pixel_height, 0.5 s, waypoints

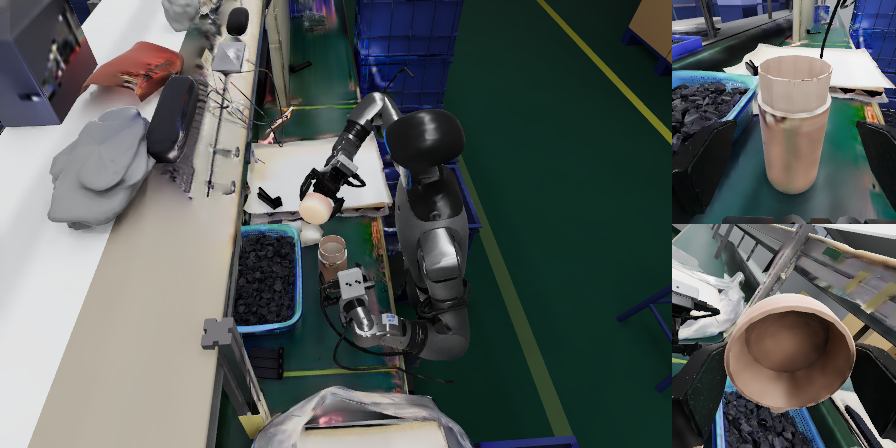R -43 668 641, -28 -6 -96, -78 -57 26, 70. L 8 808 572, -28 10 95, 96 0 29, 82. Camera 939, 0 75 66, 100 0 0

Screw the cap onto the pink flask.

R317207273499499501460 L315251203548531468500
